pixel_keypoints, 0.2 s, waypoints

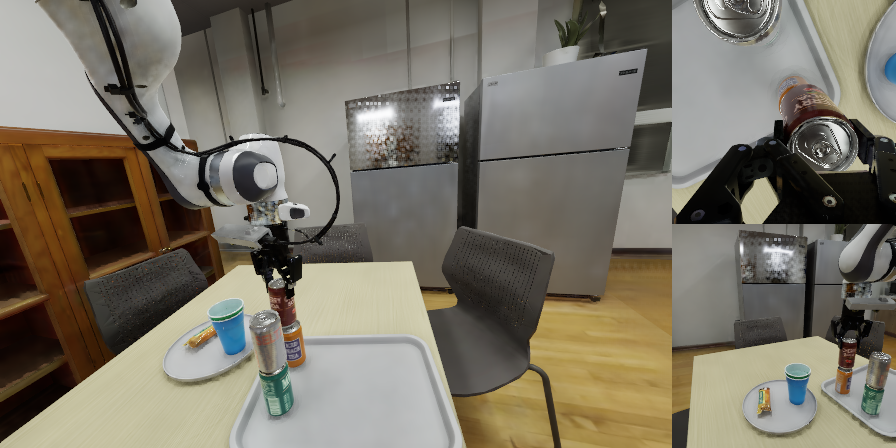R -131 158 583, 8 97 22, -84 -5 53, 59. Camera 482, -10 -97 -24

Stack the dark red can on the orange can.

R441533504454607527442602490
